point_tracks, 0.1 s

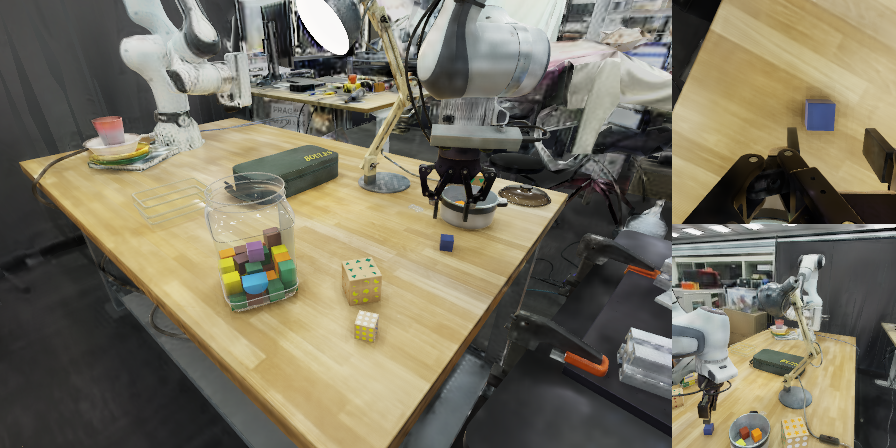R 225 -19 687, -2 93 37, -97 -11 21, 52. Camera 395, -2 -87 -49
0: (459.2, 153.2, 0.643)
1: (469.1, 216.1, 0.680)
2: (431.4, 212.5, 0.695)

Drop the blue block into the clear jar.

0: (457.6, 165.0, 0.650)
1: (467.4, 226.7, 0.686)
2: (430.0, 222.8, 0.702)
